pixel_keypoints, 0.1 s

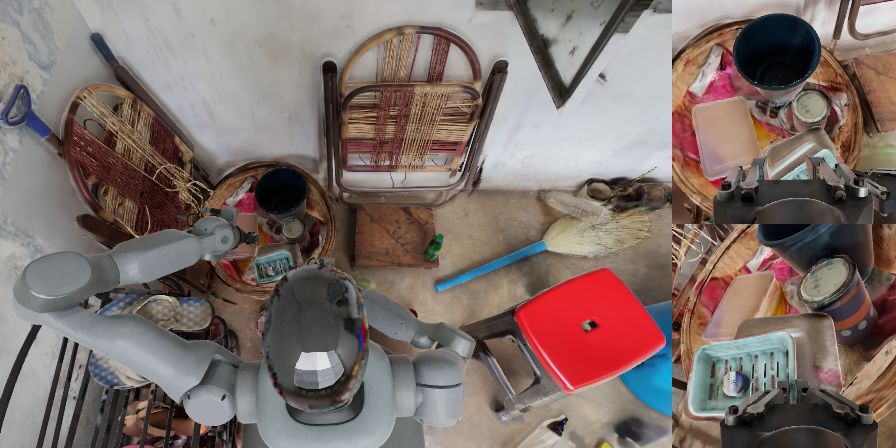R -156 154 1456, -57 -13 81, 82 -7 56, 6. L -264 40 1292, 12 4 99, 97 21 -12, 42. Camera 1608, -1 -46 -89

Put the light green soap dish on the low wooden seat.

R482566488463555493467554489 L403518500427522500406516500
